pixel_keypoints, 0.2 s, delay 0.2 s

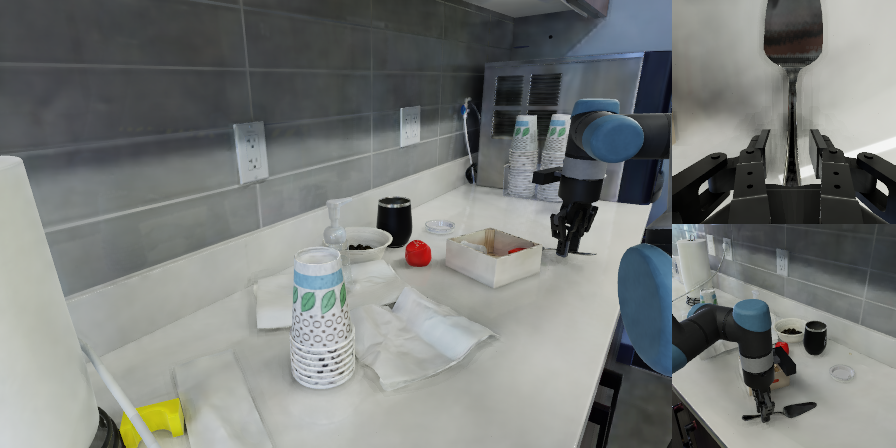R 502 48 866, 2 94 35, 86 -19 47, 30. Camera 368, -4 -95 -31

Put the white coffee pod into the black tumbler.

R742433492721520486741510497
